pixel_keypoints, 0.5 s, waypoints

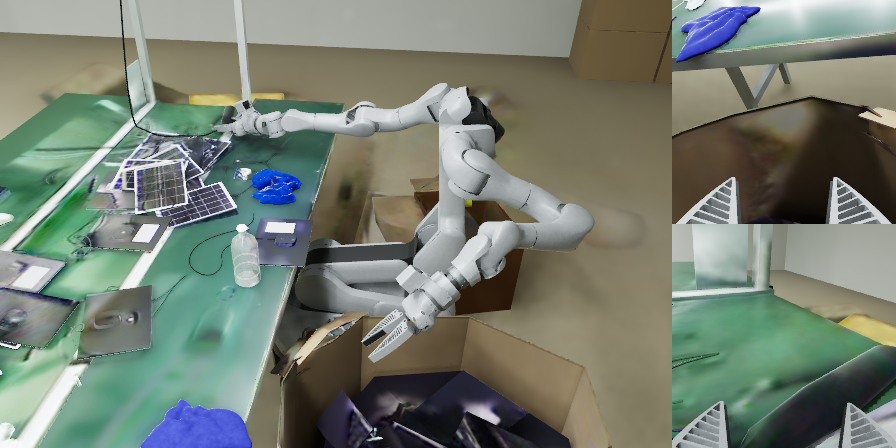R -450 -406 2404, -68 -12 73, 68 -47 56, 78. L 84 289 1377, -76 65 7, -17 -31 94, 61. Camera 1037, 0 -83 -56

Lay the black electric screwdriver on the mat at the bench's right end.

R407352500382358502399346499 L575635500532671502540699498
